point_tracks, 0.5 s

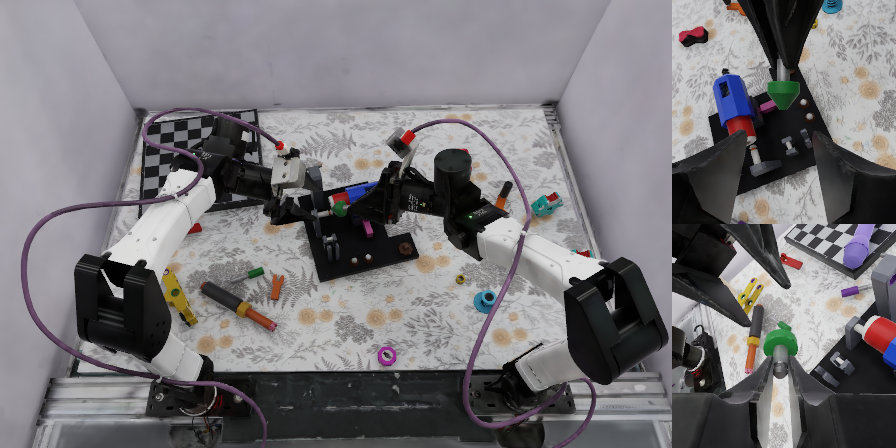R 37 -36 872, -93 -17 34, 38 -42 82, 12. L -43 -41 875, 94 19 30, -8 94 -33, 57. Camera 963, -2 -51 -86
0: (419.6, 215.5, 0.832)
1: (352.9, 208.2, 0.859)
2: (358.8, 201.5, 0.885)
10: (249.1, 188.3, 0.840)
11: (310.9, 221.1, 0.863)
12: (315.0, 183.0, 0.888)

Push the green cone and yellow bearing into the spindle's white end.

0: (419.8, 214.9, 0.831)
1: (354.1, 205.5, 0.862)
2: (357.7, 201.2, 0.879)
10: (252.9, 188.7, 0.839)
11: (314.6, 221.2, 0.863)
12: (318.6, 183.5, 0.887)
